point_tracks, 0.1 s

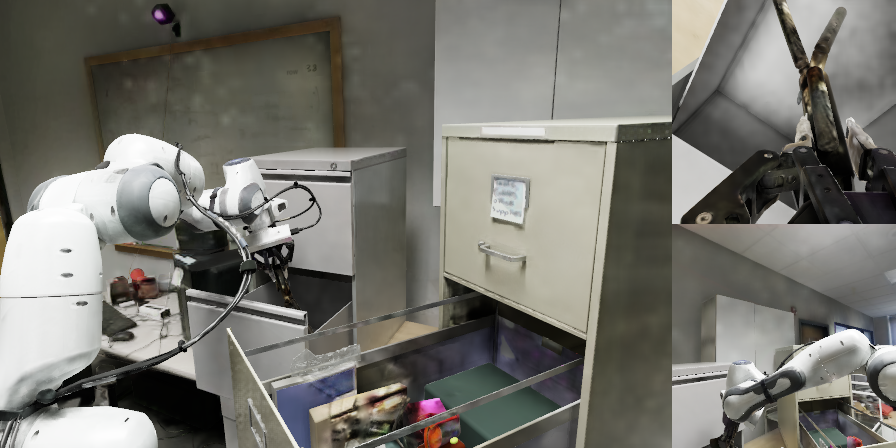R -159 137 1237, 23 83 51, -96 27 -2, 32. Camera 795, -3 -97 -23
0: (265.6, 237.9, 1.177)
1: (287.8, 270.5, 1.238)
2: (269.9, 275.6, 1.237)

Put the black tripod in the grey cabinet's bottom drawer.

0: (270.8, 247.2, 1.198)
1: (285.0, 280.4, 1.261)
2: (278.1, 282.3, 1.259)
